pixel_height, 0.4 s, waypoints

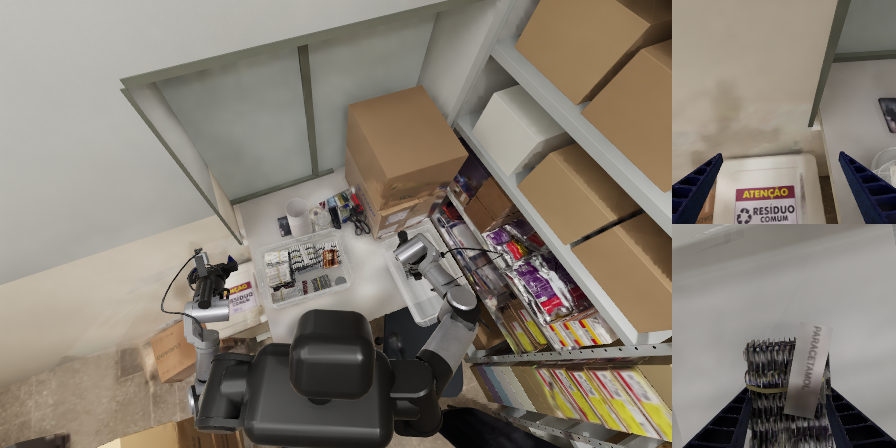R 349 1252 387, 34 94 6, 16 0 -99, 59. L -449 1065 362, -27 55 79, 95 1 31, 103. Camera 1277, 0 90 43, 100 0 0

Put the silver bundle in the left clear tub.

R416265091500500500483 L215261212
